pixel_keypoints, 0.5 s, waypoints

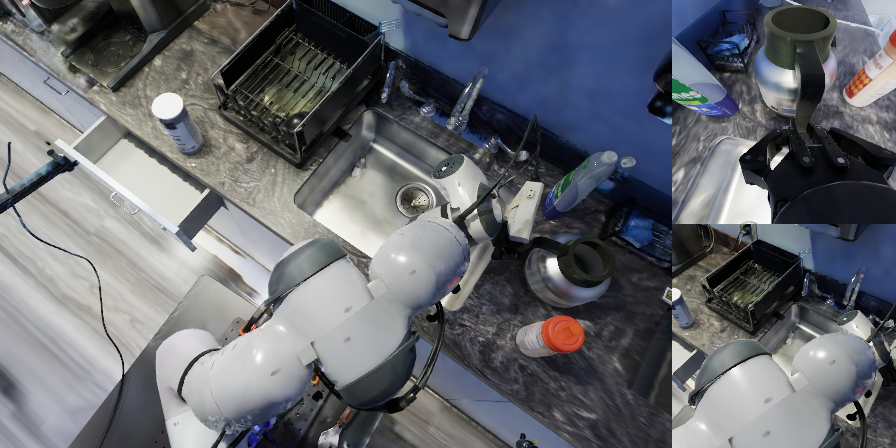R 438 65 1008, 65 52 56, -40 86 -33, 24. Camera 1240, 0 -36 -93

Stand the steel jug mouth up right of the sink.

R660499498682532494681543501
